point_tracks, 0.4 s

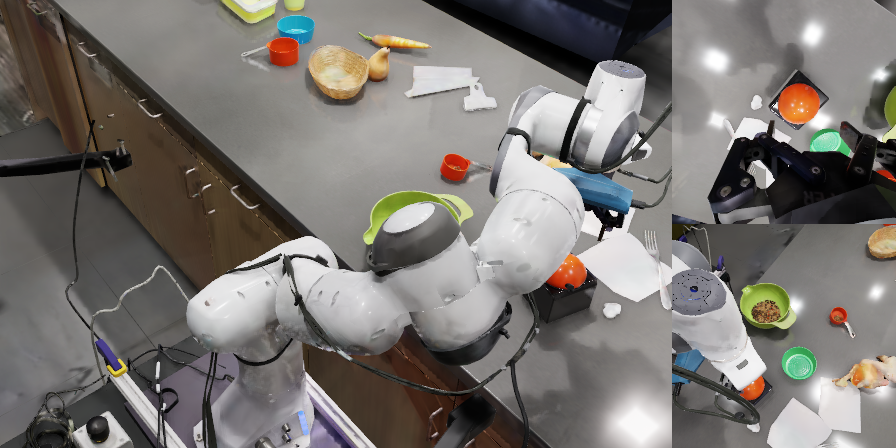R 440 14 1383, 0 74 68, -89 -30 34, 88. Camera 1138, 0 -74 -68
0: (589.0, 181.0, 1.302)
1: (604.1, 240.5, 1.365)
2: (545.5, 222.6, 1.401)

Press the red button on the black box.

done
